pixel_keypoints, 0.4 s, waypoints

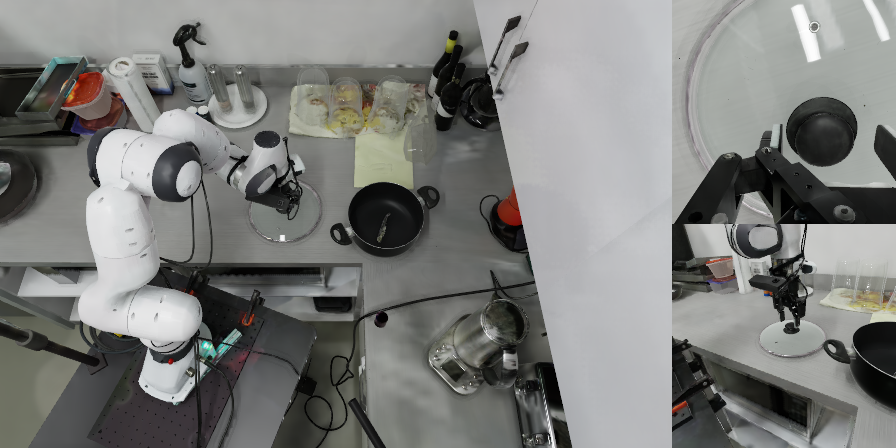R -179 -68 1456, 0 47 88, -95 -28 15, 69. Camera 1332, 0 -45 -89

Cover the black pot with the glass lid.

R444442511462476511435464511
